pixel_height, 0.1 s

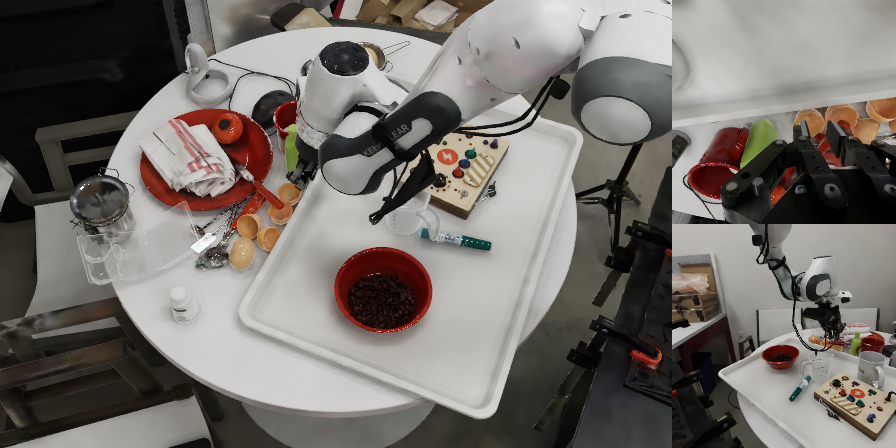R -61 1055 831, -20 97 12, -54 0 -84, 22. Camera 1148, 0 82 57, 100 1 0

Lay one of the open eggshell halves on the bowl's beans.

R298173084501503501499
